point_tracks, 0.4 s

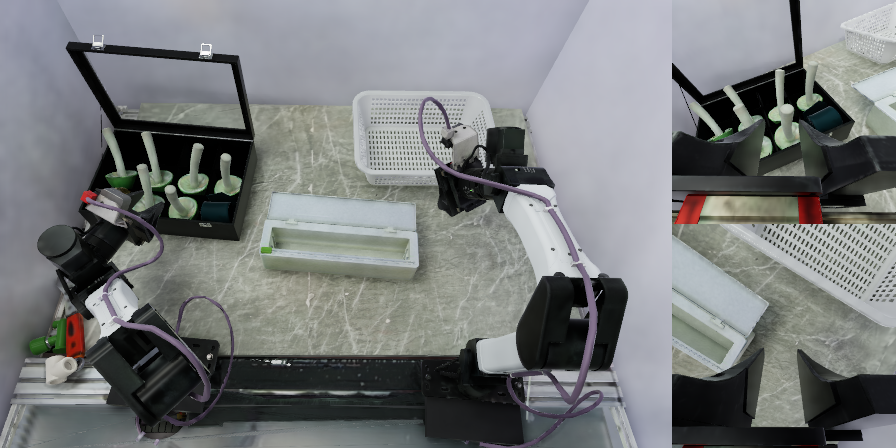R 238 -53 932, -34 -10 93, 86 -42 27, 41. L -372 -47 881, 42 -78 46, 89 46 -4, 44. Camera 939, 2 -50 -87
0: (487.3, 201.7, 0.820)
1: (437.8, 204.7, 0.924)
2: (461.0, 192.7, 0.940)
10: (108.4, 249.5, 0.825)
11: (162.3, 207.8, 0.879)
12: (134.2, 193.2, 0.882)

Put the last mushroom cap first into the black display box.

0: (487.3, 201.9, 0.820)
1: (437.7, 204.9, 0.924)
2: (461.1, 192.9, 0.940)
10: (109.4, 249.0, 0.829)
11: (164.2, 208.7, 0.882)
12: (137.0, 194.5, 0.889)
